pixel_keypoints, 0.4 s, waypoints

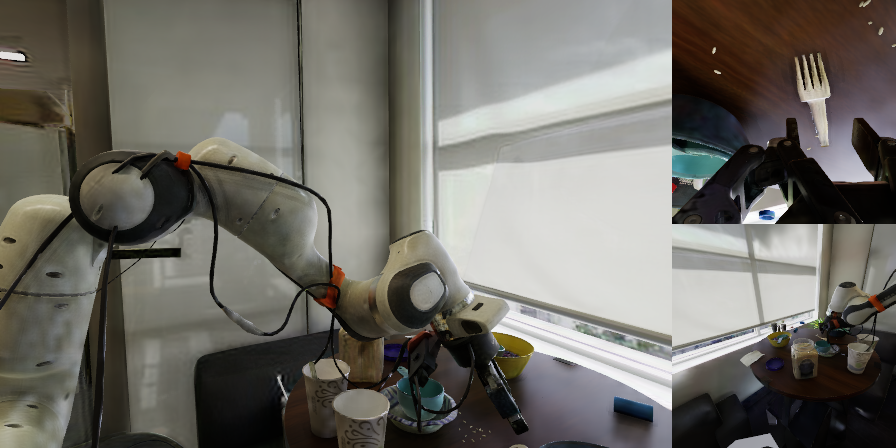R 296 319 618, 50 87 -6, 23 -6 97, 45. Camera 424, -1 -100 -6

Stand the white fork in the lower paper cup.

R638693498681805503672774495
